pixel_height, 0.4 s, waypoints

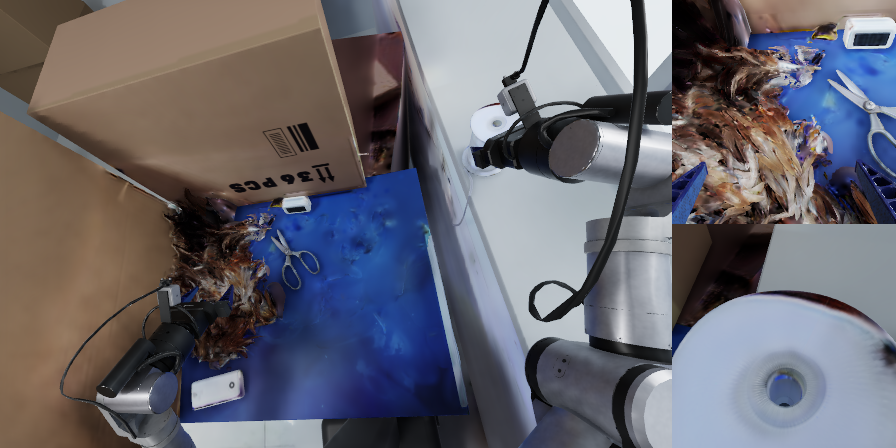R 184 570 381, -25 68 69, 94 0 34, 78. L -512 681 123, -1 60 80, 100 1 1, 103. Camera 850, -23 90 36, 97 25 0

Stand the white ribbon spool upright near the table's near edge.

R488137304500502500459 L213288169500500500487
